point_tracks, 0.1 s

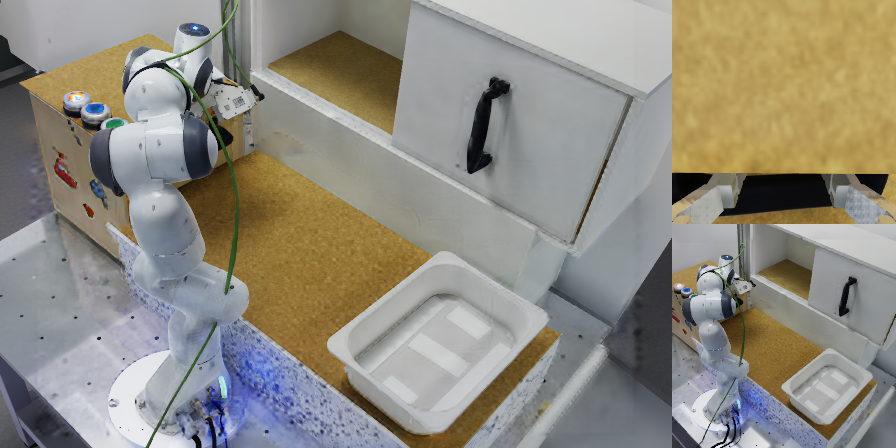R -382 -224 1872, -20 63 75, 67 -47 58, 50. Camera 1264, 6 -75 -66
0: (189.0, 100.6, 1.783)
1: (175.6, 141.7, 1.852)
2: (197.2, 130.8, 1.892)

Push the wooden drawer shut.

0: (188.7, 100.5, 1.785)
1: (174.9, 141.5, 1.854)
2: (196.3, 130.8, 1.895)
